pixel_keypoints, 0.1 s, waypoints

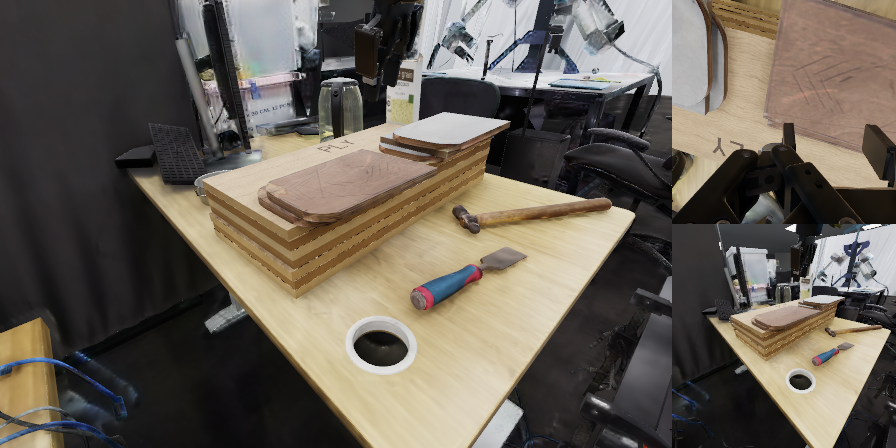R 67 -204 481, -5 65 76, -57 61 -55, 54. Camera 357, -4 -86 -50

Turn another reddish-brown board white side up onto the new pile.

R592122395576252428558285430
